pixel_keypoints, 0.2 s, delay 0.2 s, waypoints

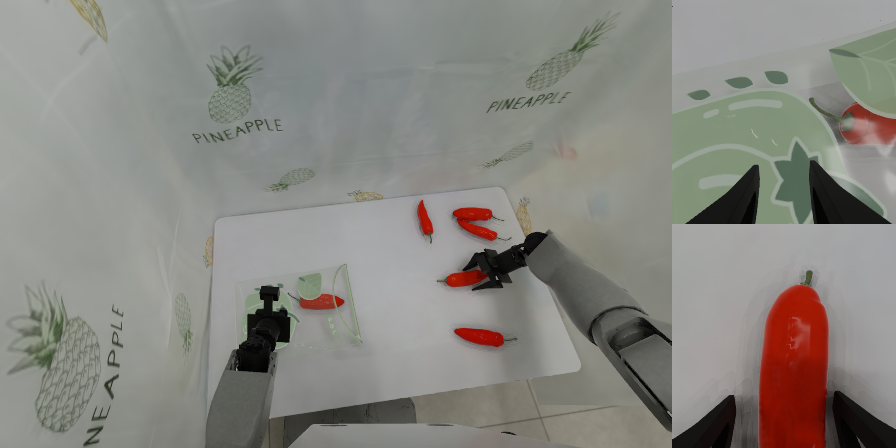R 402 162 983, -60 50 62, -23 -85 47, 60. L -157 232 877, 4 -20 98, 100 7 -3, 31. Base. Camera 964, 0 -47 -88

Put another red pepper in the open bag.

R672553501641601498628560503 L430668502449634502433632502 B500500500
